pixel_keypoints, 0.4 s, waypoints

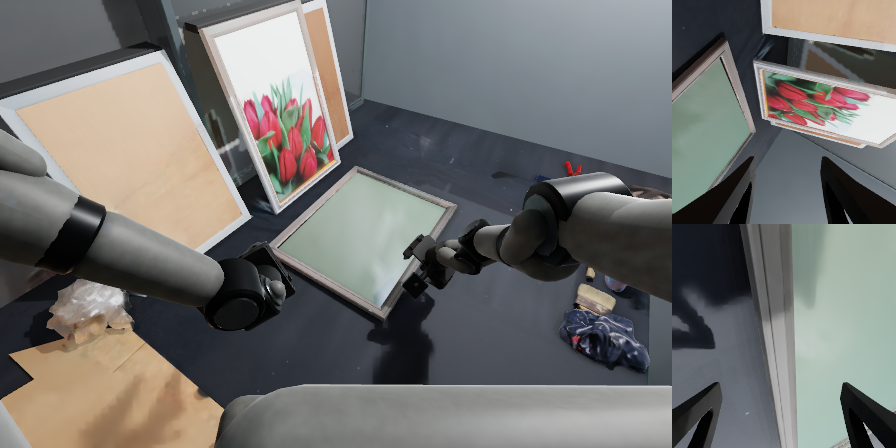R 207 110 839, -24 34 91, -70 -71 8, 75. L -138 59 613, -24 -35 91, -44 -79 -42, 41. Base. Camera 737, 0 -69 -72

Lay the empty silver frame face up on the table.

R603538478598589457576561478 L428600500415528499435569502
